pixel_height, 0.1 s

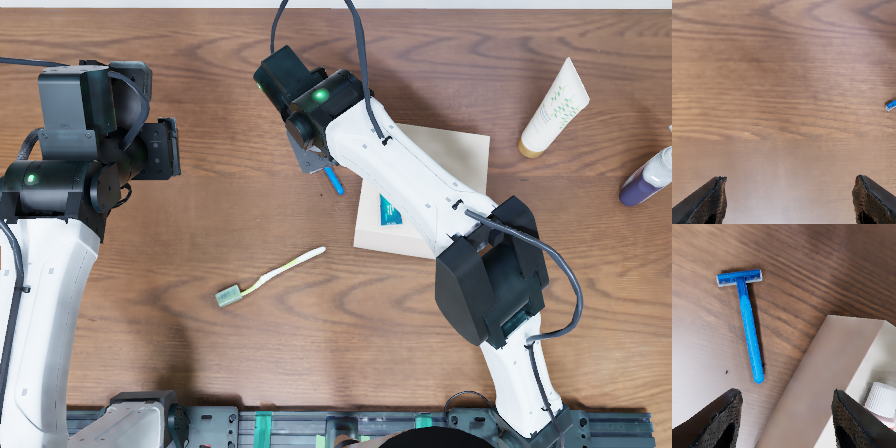R 1 761 391, 10 93 36, 92 -23 33, 44. L -236 642 340, 2 77 64, 100 -1 -1, 61. Camera 895, 0 94 33, 100 0 0

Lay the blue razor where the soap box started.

R322149091501483486496 L149137253500500500499
